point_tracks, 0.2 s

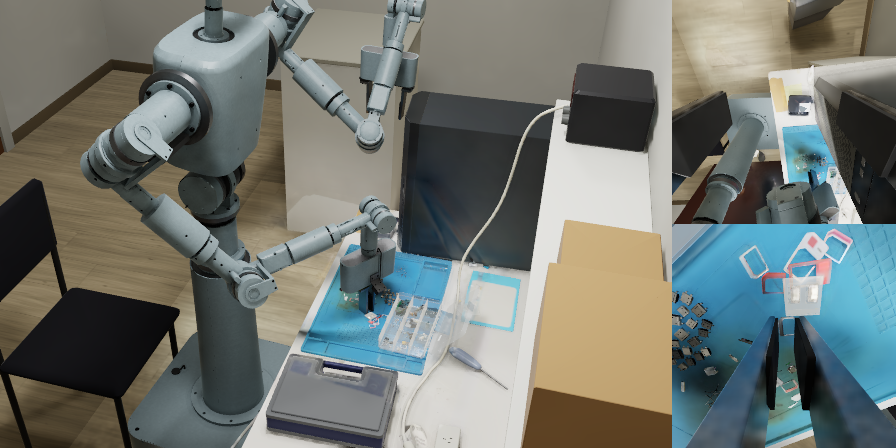R 78 211 2022, -1 82 57, -78 35 -51, 11. L 139 -321 2244, -3 83 56, 93 24 -29, 88. Camera 1315, 0 -83 -56
0: (367.9, 269.6, 1.954)
1: (371.2, 304.4, 2.030)
2: (361.8, 309.3, 2.014)
10: (388.2, 70.6, 2.177)
11: (403.3, 114.1, 2.229)
12: (367.3, 106.7, 2.260)

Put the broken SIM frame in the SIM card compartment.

0: (368.5, 261.8, 1.937)
1: (371.0, 297.6, 2.012)
2: (363.1, 301.7, 1.999)
10: (388.2, 70.7, 2.178)
11: (403.3, 114.1, 2.229)
12: (367.3, 106.8, 2.260)
